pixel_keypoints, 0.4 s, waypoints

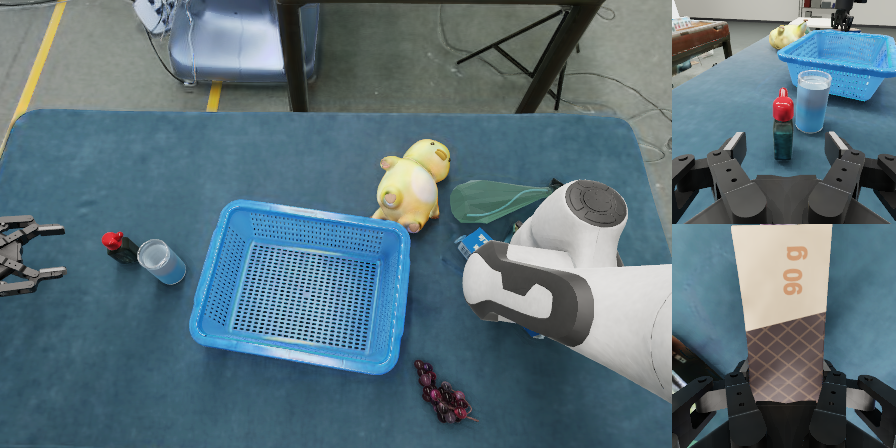R 309 104 837, 2 39 92, -82 53 -21, 49. L -484 46 802, 90 -9 43, 27 88 -39, 70. Camera 858, -1 -40 -92

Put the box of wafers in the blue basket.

R717526373702549392671584389 L144552500225577499224504501
